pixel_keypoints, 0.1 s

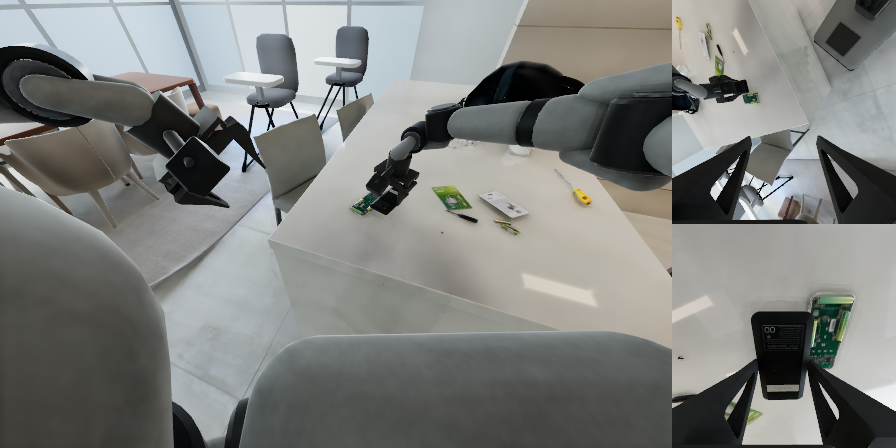R 155 -77 652, -3 70 72, -75 -49 45, 58. L -146 -64 347, 45 42 79, -68 74 -1, 79. Base. Camera 459, 0 -71 -71

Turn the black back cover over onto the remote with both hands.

R563404501564468504543453498 L320335484381465495428392490 B500500500
